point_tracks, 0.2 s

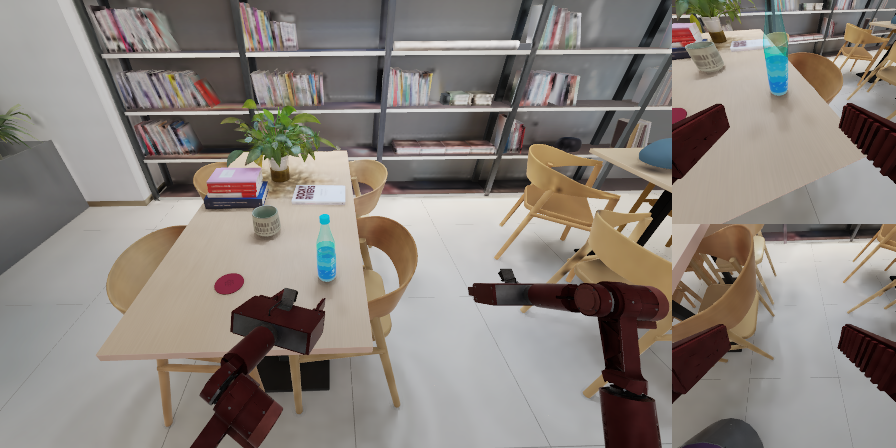R 398 173 747, -1 18 98, 100 0 1, 92. L -79 177 682, 28 -14 95, 95 16 -25, 92. Base. Camera 672, 0 -82 -57
0: (520.7, 293.8, 0.629)
1: (469.4, 291.2, 0.746)
2: (512.8, 291.3, 0.747)
10: (278.3, 323.3, 0.568)
11: (324.6, 305.2, 0.668)
12: (280.5, 294.2, 0.696)
base: (0.000, 0.000, 0.000)

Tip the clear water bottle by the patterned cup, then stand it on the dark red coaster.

0: (520.8, 293.8, 0.629)
1: (469.4, 291.3, 0.746)
2: (512.8, 291.4, 0.747)
base: (0.010, -0.002, 0.000)
